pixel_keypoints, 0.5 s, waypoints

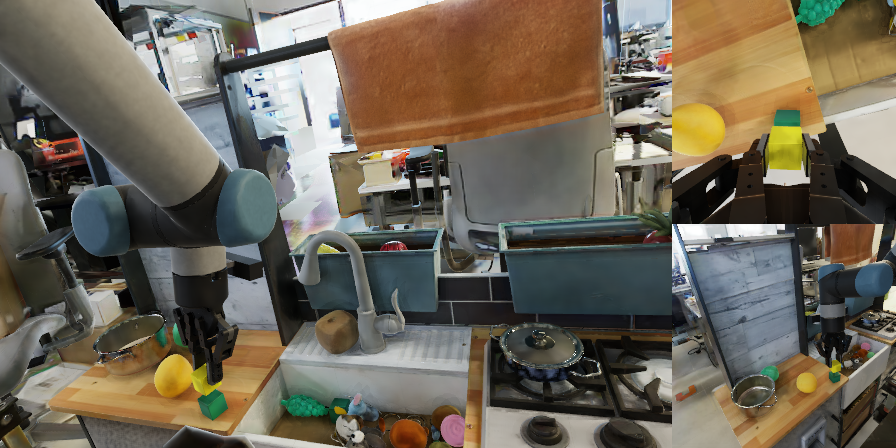R -193 215 621, 1 98 20, 78 12 -62, 28. Camera 428, -19 -93 -30

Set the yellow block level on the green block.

R369608505371716491378723518
